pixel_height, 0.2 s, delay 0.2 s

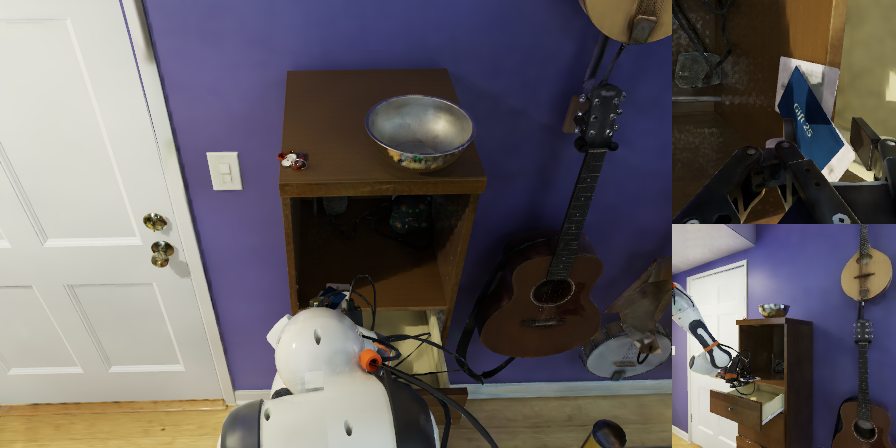R -21 972 768, 15 44 89, 10 89 -45, 45. Camera 1199, 0 68 74, 100 0 0

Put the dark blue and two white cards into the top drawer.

R328311227501501500501
